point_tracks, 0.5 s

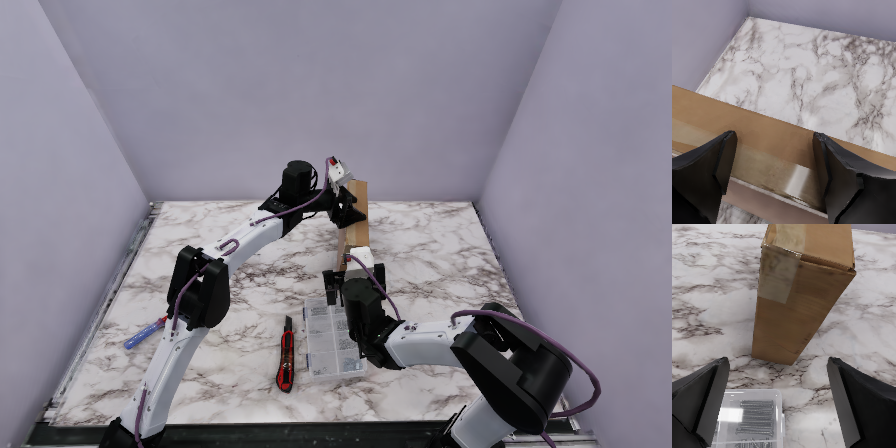R 40 132 829, -8 -55 83, 99 -12 2, 80. L 56 -46 905, 94 -9 34, 31 68 -66, 61. Camera 816, 2 -70 -71
0: (359.1, 315.8, 0.730)
1: (332.3, 280.4, 0.829)
2: (372.4, 275.4, 0.830)
10: (313.9, 210.4, 0.865)
11: (362.1, 216.8, 0.879)
12: (351.6, 197.2, 0.932)

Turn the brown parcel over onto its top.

0: (348.3, 306.5, 0.721)
1: (328.7, 264.3, 0.815)
2: (370.4, 266.0, 0.811)
10: (313.4, 213.2, 0.872)
11: (360.9, 220.3, 0.888)
12: (350.5, 201.4, 0.943)
